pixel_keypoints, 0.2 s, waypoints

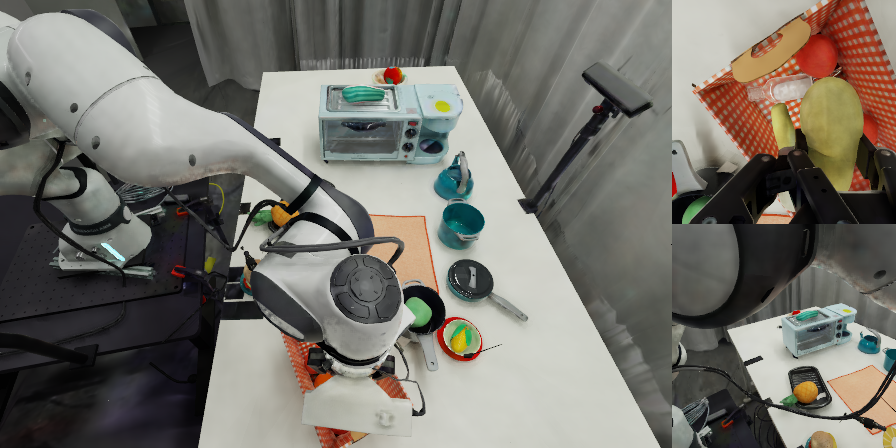R 23 266 587, -2 60 80, -100 -9 4, 40. Camera 793, -1 -62 -79

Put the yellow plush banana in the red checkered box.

R517711591520738576509736574
